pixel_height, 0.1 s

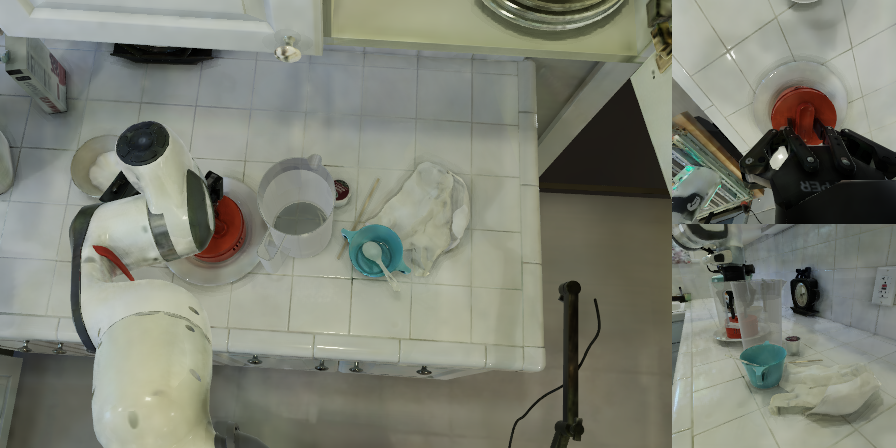R -231 1080 309, 3 100 -2, 52 0 85, 42. Camera 1378, 0 96 27, 100 0 0

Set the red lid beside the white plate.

R206221301500500500504
